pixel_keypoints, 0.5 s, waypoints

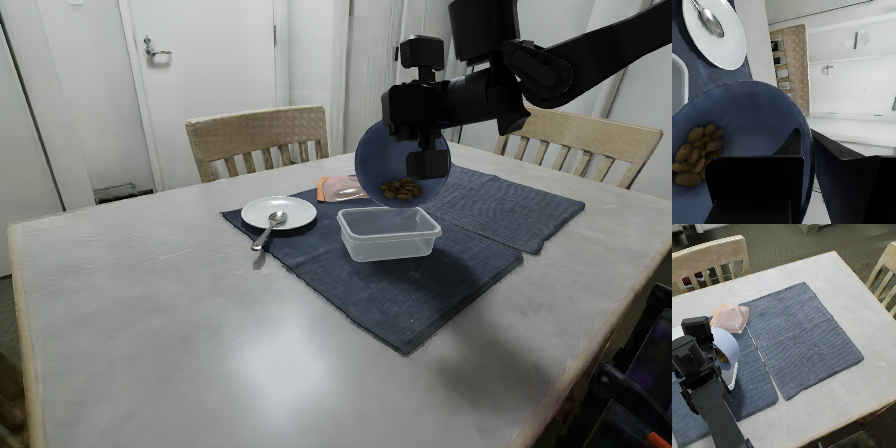R 88 -162 562, -50 -8 86, -8 -99 -14, 5. Camera 315, 5 -89 -46

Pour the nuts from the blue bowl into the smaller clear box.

R621363446553367441551347431
